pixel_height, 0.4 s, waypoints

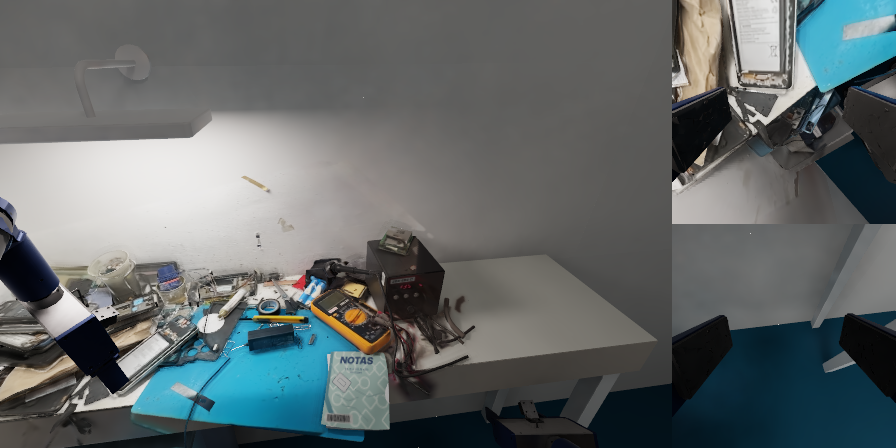R 403 748 458, 2 66 75, 100 -3 -1, 86. L -385 445 354, -4 98 18, 83 14 -54, 86. Base. Head 0 28. Camera 536, 0 46 89, 100 1 0

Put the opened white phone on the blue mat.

L102366091 B517510481
